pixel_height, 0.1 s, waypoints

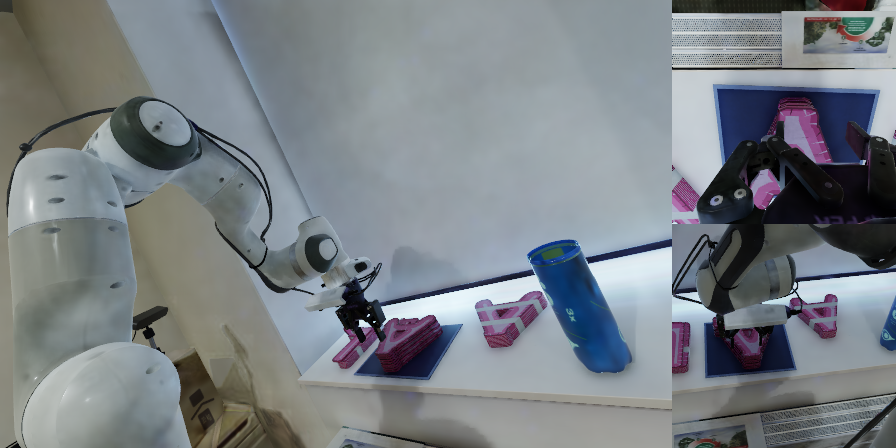R -61 326 803, 0 100 0, -73 0 69, 66. Camera 421, -1 2 100, 89 45 0

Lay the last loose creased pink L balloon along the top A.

R366336101500499500499
